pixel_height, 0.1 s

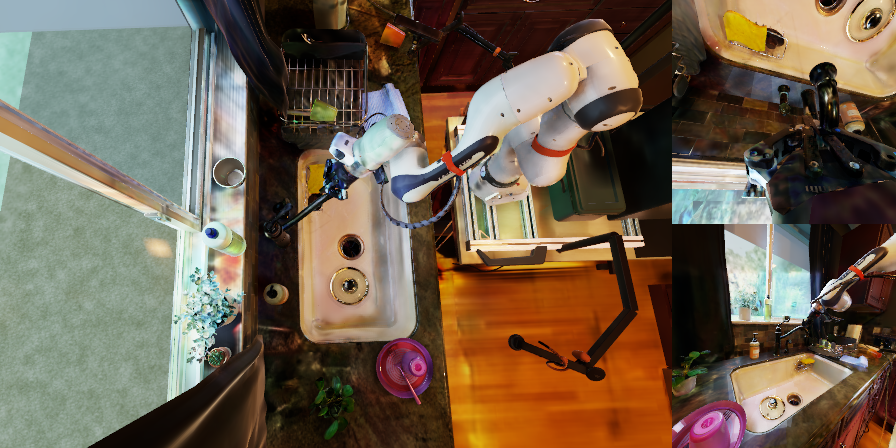R -38 990 326, -53 83 -17, 30 0 -95, 1. Camera 1233, 0 98 22, 100 0 0

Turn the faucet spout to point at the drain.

R335203250500500501499
